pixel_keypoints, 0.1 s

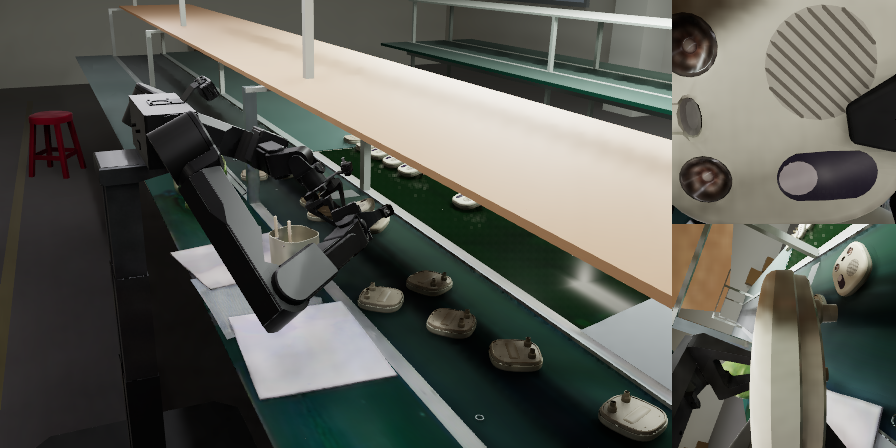R 40 -18 1807, 2 -26 96, 42 88 23, 24. L 5 -24 1851, 56 81 15, -22 33 -92, 100. Camera 804, 0 -94 -34

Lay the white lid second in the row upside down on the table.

R516509500514484501517495498 L472424500494493500504472500
